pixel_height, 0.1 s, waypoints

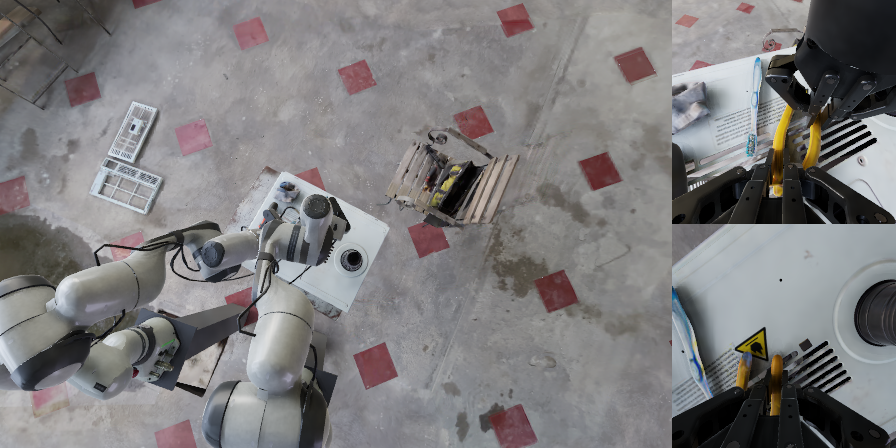R -72 1101 131, -5 99 -10, 47 -7 -88, 14. L -149 1094 139, 49 84 25, 60 -11 -79, 13. Camera 1432, 0 99 16, 100 0 0

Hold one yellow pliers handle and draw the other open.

R316239331500508500486 L293234338500500500488
